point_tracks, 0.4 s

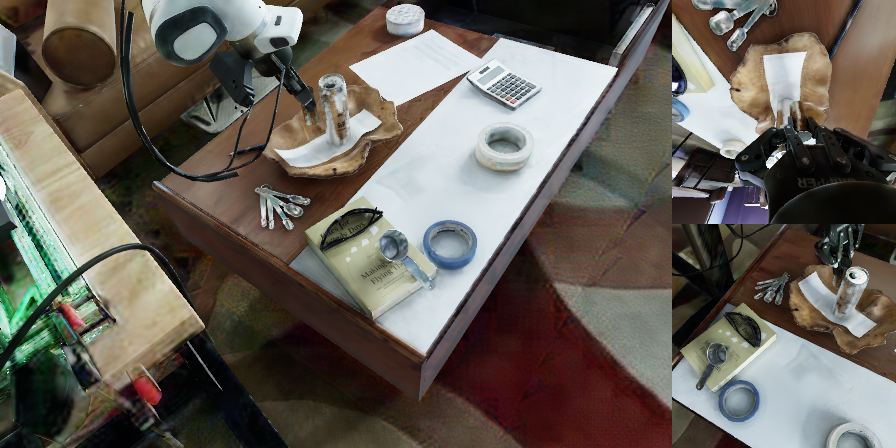R -63 -253 951, 42 40 82, -50 -65 57, 31. Camera 721, -11 -61 -78
0: (274.2, 60.2, 0.853)
1: (311.1, 106.7, 0.937)
2: (299.6, 94.2, 0.966)

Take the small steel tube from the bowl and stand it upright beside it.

0: (268.3, 58.6, 0.842)
1: (303.6, 104.0, 0.930)
2: (296.4, 96.3, 0.949)
